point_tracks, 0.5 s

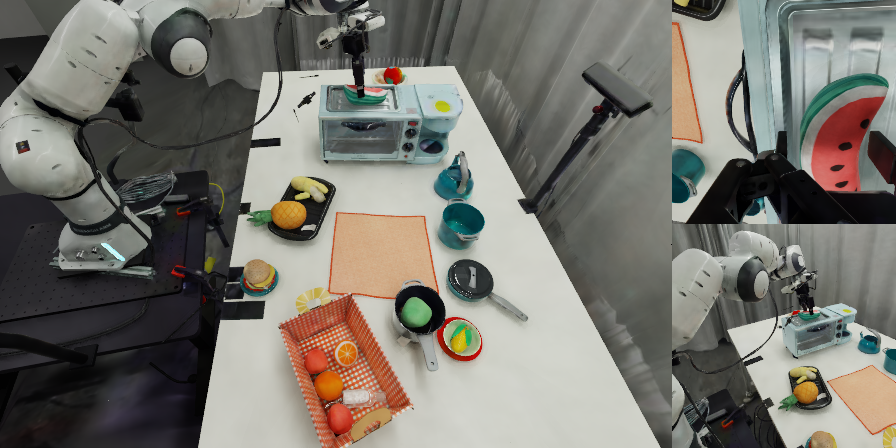R 77 -407 1016, 15 76 63, 6 -64 76, 66. Camera 793, -1 -62 -79
0: (356.6, 48.7, 0.940)
1: (361.1, 96.3, 0.983)
2: (361.1, 86.9, 1.049)

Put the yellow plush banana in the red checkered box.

0: (356.2, 41.2, 0.923)
1: (360.0, 90.1, 0.968)
2: (360.3, 80.6, 1.032)
